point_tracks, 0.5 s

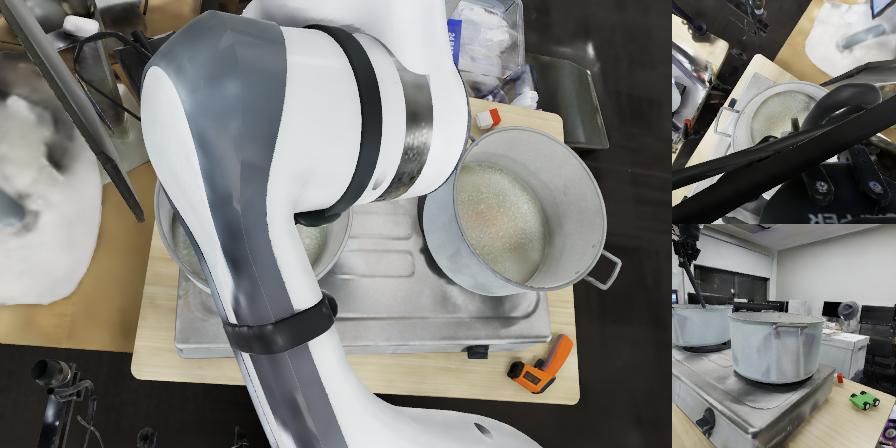R -130 -52 538, -47 34 82, -48 -87 9, 33. Camera 983, 23 -25 -94
0: (251.4, 117.6, 0.440)
1: (225.4, 197.1, 0.536)
2: (202.6, 153.7, 0.541)

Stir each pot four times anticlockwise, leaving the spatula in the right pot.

0: (259.1, 116.0, 0.441)
1: (224.4, 183.5, 0.538)
2: (215.8, 167.3, 0.540)
